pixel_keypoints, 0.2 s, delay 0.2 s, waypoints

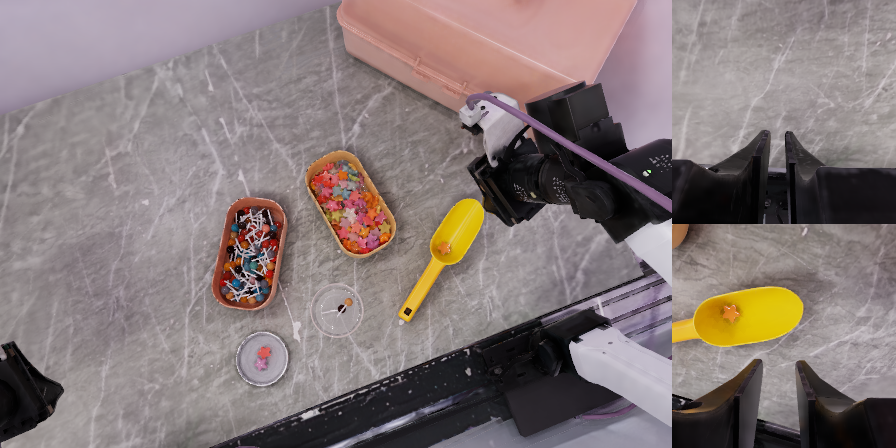R 228 -38 623, -27 -10 96, 74 -66 14, 25. L -379 218 569, -14 -11 98, 92 -39 8, 13. Camera 752, -1 -24 -97

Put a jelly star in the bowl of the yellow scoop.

done
